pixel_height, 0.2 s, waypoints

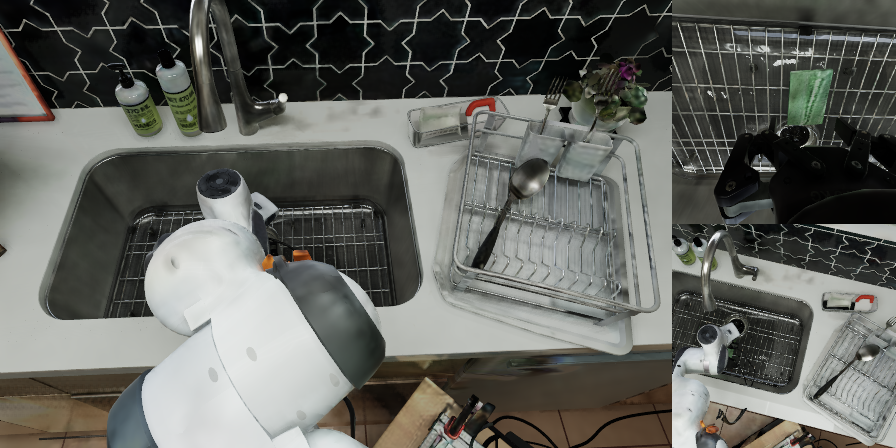R -194 882 445, -3 100 5, -100 -2 -7, 88. Camera 993, 0 84 54, 100 0 0

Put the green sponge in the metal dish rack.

R248274099496504498500
